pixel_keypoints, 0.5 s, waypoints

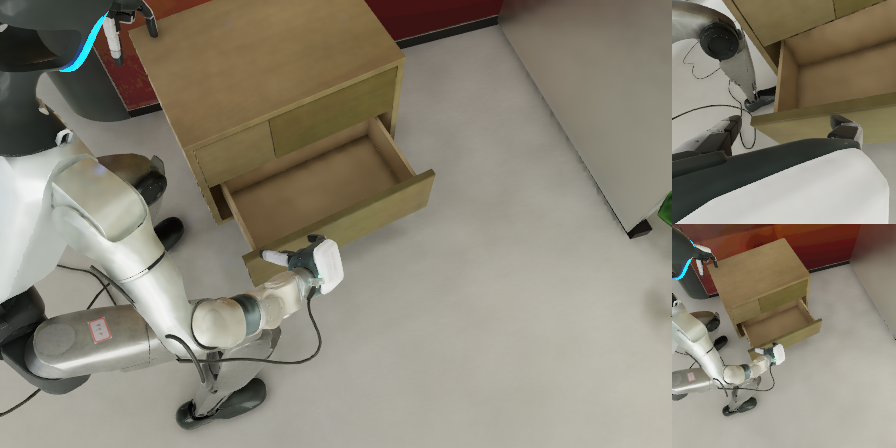R -90 42 1094, -63 -30 72, 78 -24 58, 93, tips -14 80 182, -10 189 173, -18 119 111, -38 113 100, -60 114 95. L -389 -347 1127, 14 72 68, 35 -67 65, 98, tips -3 71 183, -7 187 180, 3 113 110, 24 115 104, 44 119 101. Camera 1346, -1 -44 -90

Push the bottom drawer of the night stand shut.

R488582532424561532475541533t500500500i500499500 L275163514313236513277275504i500501500
